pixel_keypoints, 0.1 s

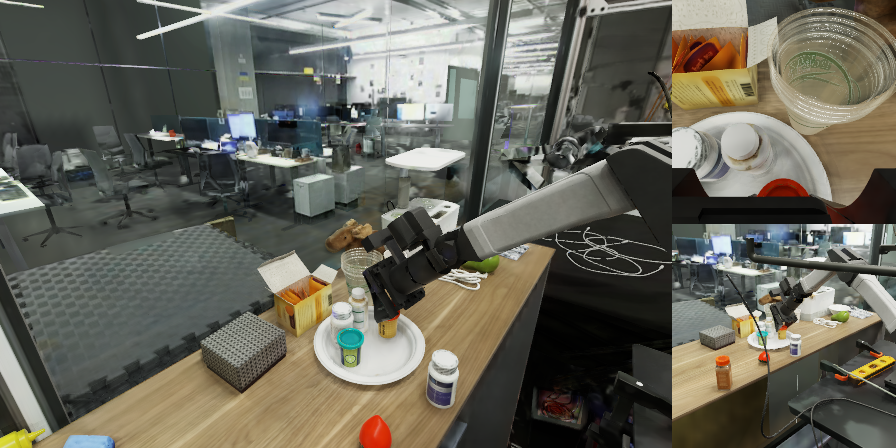R 106 186 675, -45 48 75, 74 -27 61, 47. Camera 472, -2 -93 -36

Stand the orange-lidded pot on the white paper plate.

R587605506545632527552625488
